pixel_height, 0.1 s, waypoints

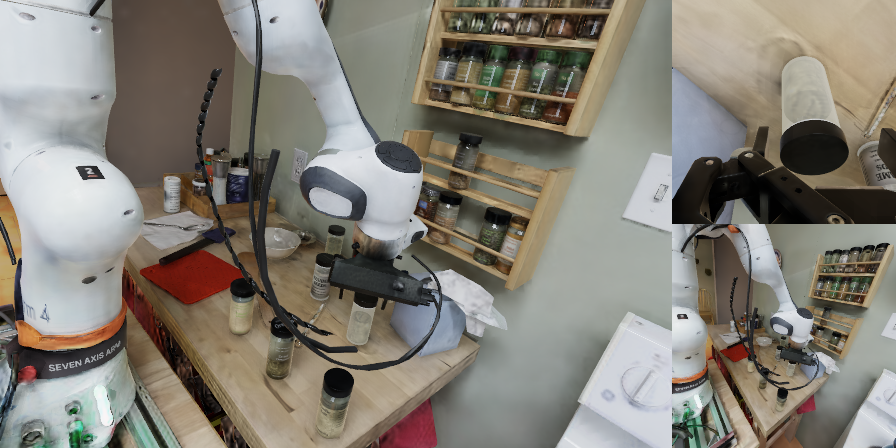R 125 410 654, 6 93 37, -98 0 18, 81. Camera 510, 6 36 93, 99 -17 0

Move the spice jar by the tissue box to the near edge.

R366301096500501500501
